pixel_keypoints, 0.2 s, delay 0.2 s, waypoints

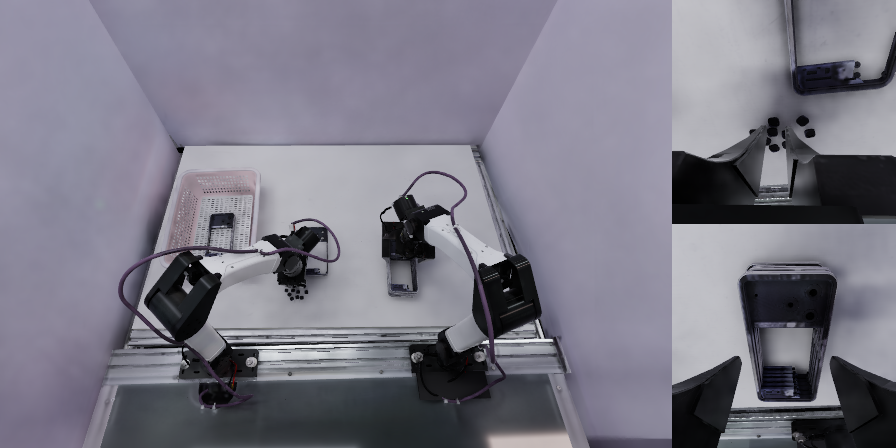R 198 98 983, 0 28 96, 100 4 -1, 91. L -122 175 994, 2 29 96, 100 8 -4, 21. Camera 961, 1 -52 -85

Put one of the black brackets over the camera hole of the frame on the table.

R576537499547549500588551499 L452578501464587501453586501
